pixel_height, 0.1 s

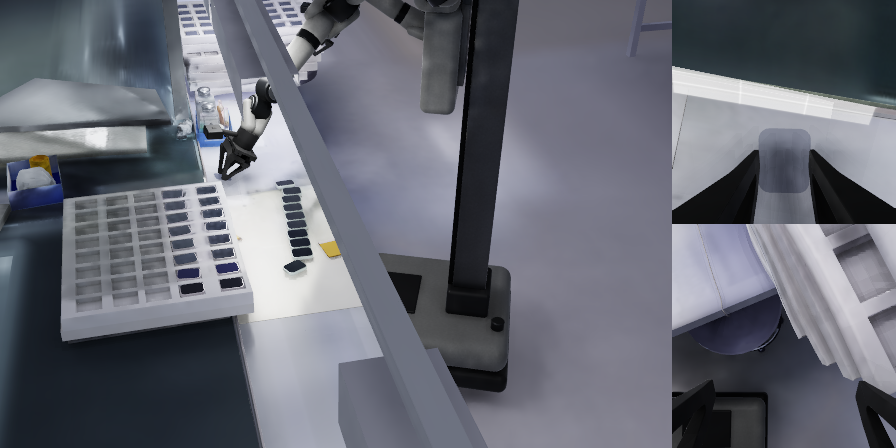R -55 934 2516, -49 86 11, 20 -2 98, 89. L -290 1052 1915, -54 82 -18, -38 -5 92, 31. Base. Camera 1079, 0 53 85, 100 0 0

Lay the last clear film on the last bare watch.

R318047145 L227170037500500499497 B500500500
